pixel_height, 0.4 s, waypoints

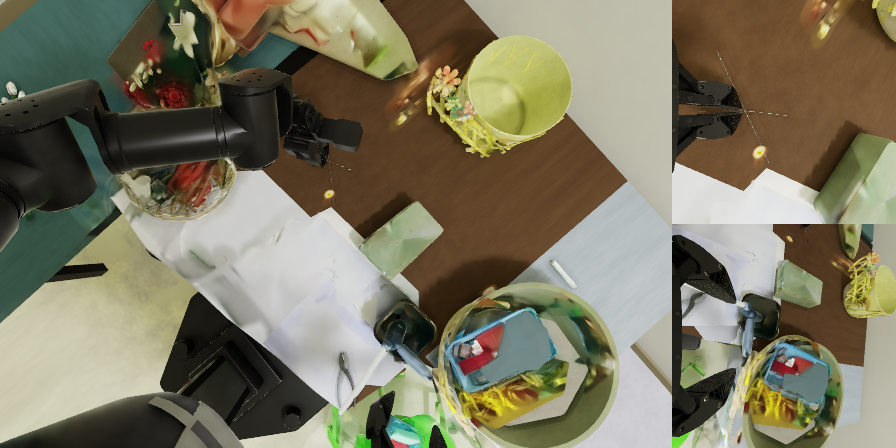R 140 642 -286, 34 82 46, 78 3 -63, 92. L -31 809 211, 25 96 -9, -29 -1 -96, 1. Camera 840, 0 100 7, 100 0 0

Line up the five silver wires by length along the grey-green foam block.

L362179027501556499499
